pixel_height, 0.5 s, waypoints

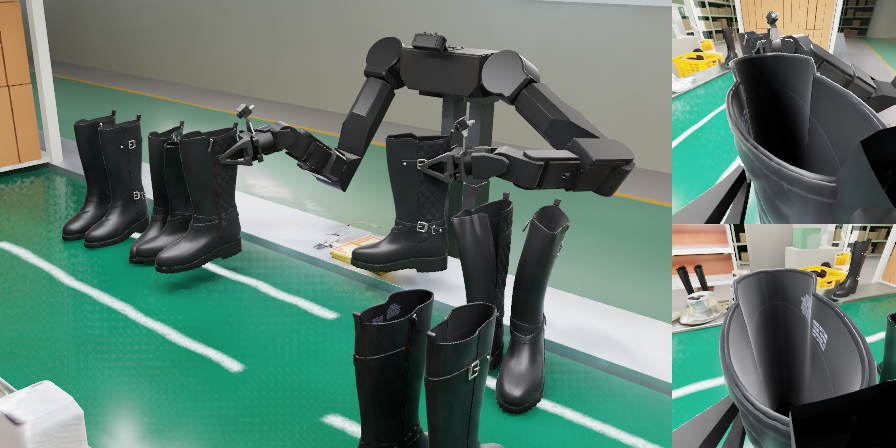R -284 478 1794, -87 22 -44, -45 0 89, 51. L 214 466 1677, -91 15 39, 39 0 92, 53. Base. Camera 769, 0 34 94, 100 0 0

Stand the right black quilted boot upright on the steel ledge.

R272146301496442497459 L429165303500500500459 B500500500
